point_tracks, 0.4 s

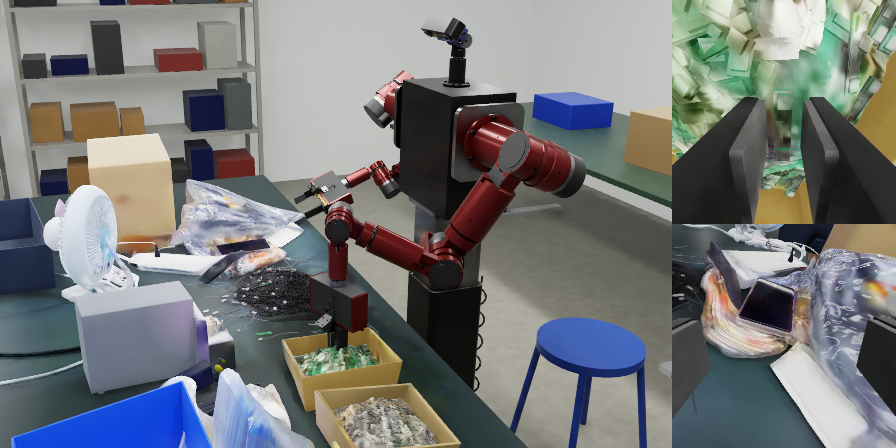R -106 -57 2336, -87 46 -15, -42 -56 71, 78. L 4 270 1639, 0 94 35, -65 -27 71, 17. Camera 884, 0 -94 -34
0: (335.7, 189.3, 2.354)
1: (309.3, 214.6, 2.302)
2: (297.6, 198.1, 2.371)
10: (337.9, 294.9, 1.598)
11: (332.4, 339.6, 1.652)
12: (342.9, 345.9, 1.626)

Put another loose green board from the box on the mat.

10: (338.0, 295.1, 1.598)
11: (334.8, 341.1, 1.647)
12: (340.7, 344.7, 1.632)
